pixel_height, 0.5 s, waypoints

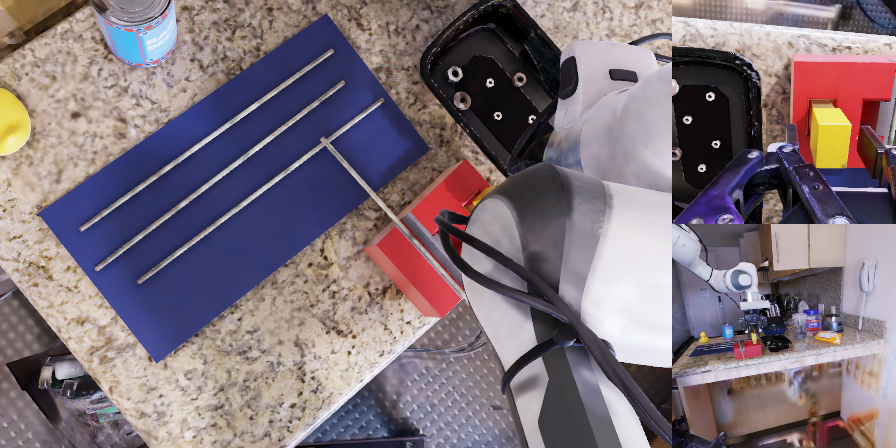R 278 606 91, 0 100 -2, -73 -1 -69, 48. Camera 708, 19 98 11, 98 -19 0

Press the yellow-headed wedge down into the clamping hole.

R499204100501500500499
